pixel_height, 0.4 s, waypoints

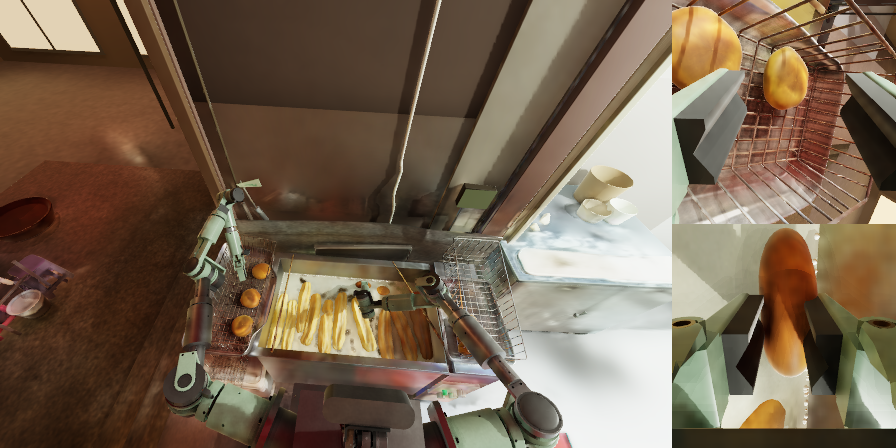R 178 1295 675, 6 69 72, 5 -72 69, 19. L -367 990 561, 22 71 -67, 24 -71 -67, 47. Camera 1357, 2 75 66, 100 -2 0

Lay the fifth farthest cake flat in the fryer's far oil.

R364288060499500500511 L243276366500500500501
